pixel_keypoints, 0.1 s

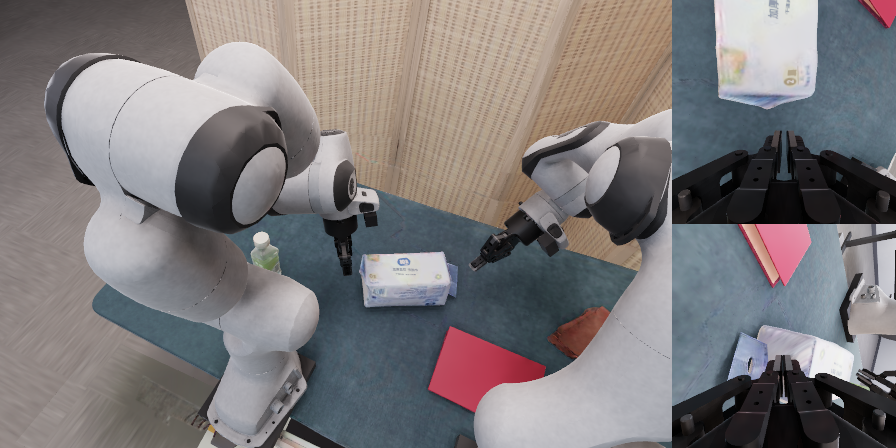R 344 96 928, -71 66 26, -56 -29 -78, 1. L 26 102 909, 13 85 51, 4 51 -86, 6. Camera 892, 0 -64 -77

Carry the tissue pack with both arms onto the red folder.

R675518511635566508634564514 L507515523512580526511570525
